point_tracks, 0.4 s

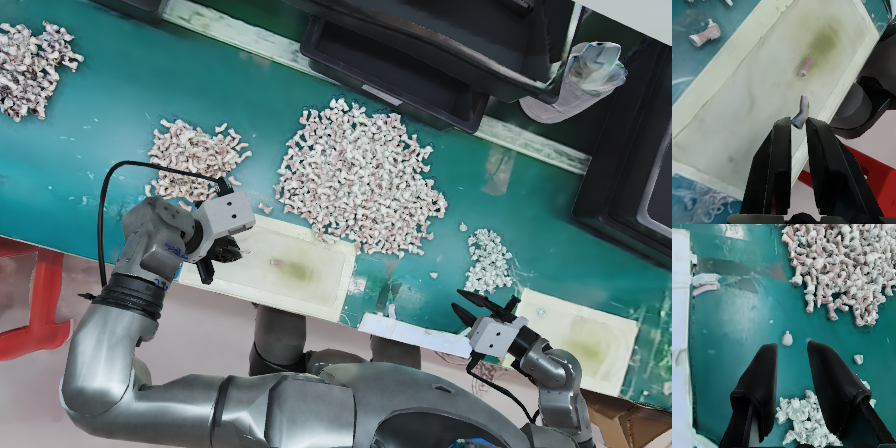R 203 124 717, -66 -46 59, 40 -88 -24, 20. L -151 42 656, 39 25 89, 41 82 -41, 10. Camera 735, 20 0 -98
0: (526.1, 345.5, 0.645)
1: (453.5, 309.8, 0.721)
2: (465.0, 289.3, 0.712)
10: (179.1, 233.3, 0.550)
11: (238.8, 260.3, 0.650)
12: (232.6, 243.6, 0.662)

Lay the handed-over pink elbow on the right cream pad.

0: (500.7, 340.5, 0.639)
1: (427.0, 307.1, 0.708)
2: (436.0, 286.4, 0.692)
10: (221.4, 239.4, 0.570)
11: (273.2, 271.4, 0.664)
12: (269.8, 260.3, 0.674)
